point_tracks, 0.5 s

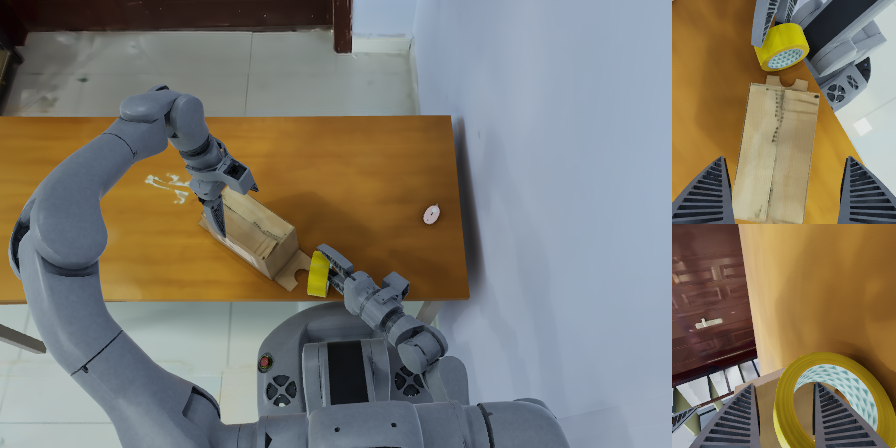R -28 85 1276, -62 -50 61, 2 76 65, 59. L -220 -30 1189, 16 49 86, -49 80 -36, 119. Camera 1287, -1 -41 -91
0: (356.3, 287.8, 1.203)
1: (323.6, 247.4, 1.251)
2: (324.9, 270.8, 1.302)
10: (219.1, 180.8, 1.086)
11: (220.3, 235.6, 1.164)
12: (254.6, 186.8, 1.214)

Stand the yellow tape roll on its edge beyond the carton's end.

0: (368.9, 300.4, 1.187)
1: (335.3, 258.7, 1.234)
2: (336.2, 282.4, 1.286)
10: (219.1, 180.8, 1.086)
11: (220.2, 235.8, 1.163)
12: (254.8, 186.7, 1.214)
